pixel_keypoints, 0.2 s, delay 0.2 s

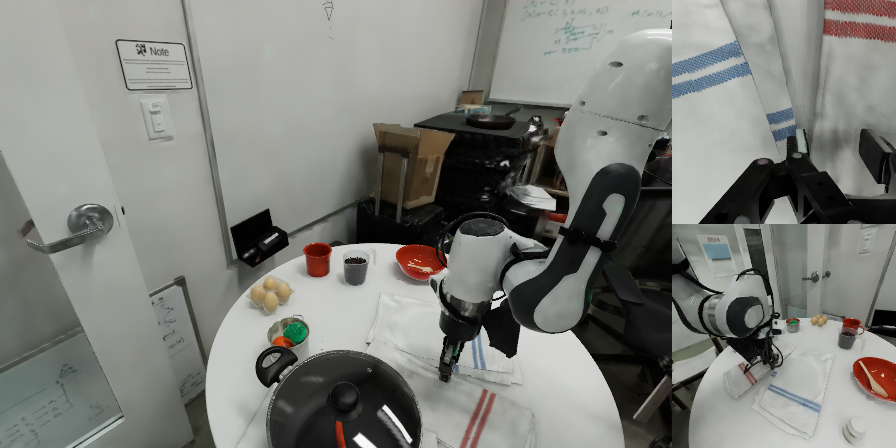R 238 310 693, -1 90 43, -54 36 -77, 44. Camera 617, 1 -89 -45

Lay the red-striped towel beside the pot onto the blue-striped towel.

R618660510614704515604740511
